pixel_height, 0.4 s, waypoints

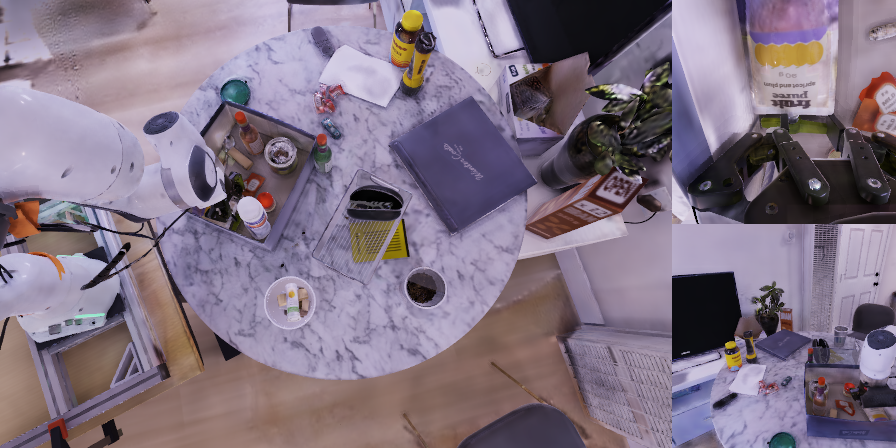R -262 912 243, 16 96 -23, 39 15 91, 42. Camera 942, 0 98 22, 100 0 0

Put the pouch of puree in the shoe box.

R239208025499500498460
